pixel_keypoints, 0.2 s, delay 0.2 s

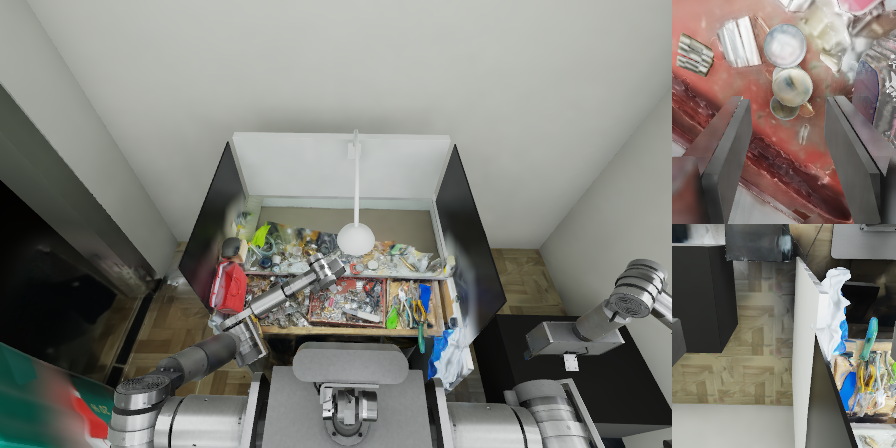R 515 322 810, 1 62 78, -100 -1 1, 80. L -24 241 1318, 14 42 90, -81 57 -14, 28. Camera 1143, 0 -64 -77

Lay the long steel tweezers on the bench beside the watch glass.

R735671501727696501689696501 L496580470497604466507585473
